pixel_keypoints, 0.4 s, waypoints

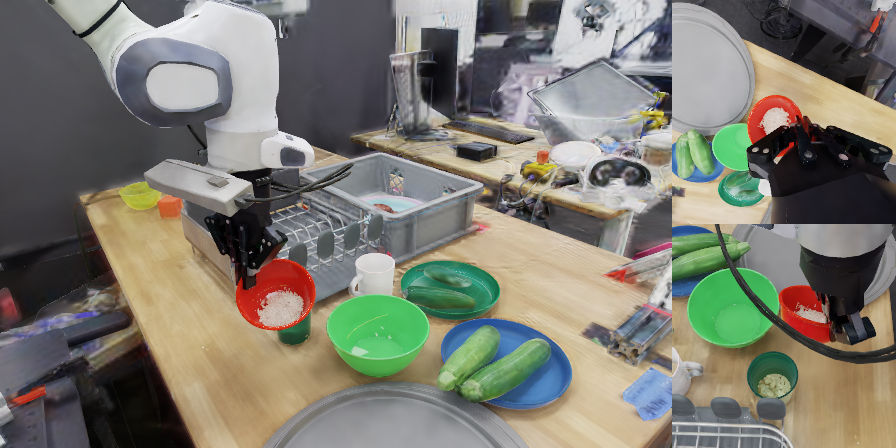R -129 77 619, -6 92 40, -84 -26 48, 6. Camera 493, -5 -91 -42

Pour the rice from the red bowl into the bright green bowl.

R475455495473563536462553528
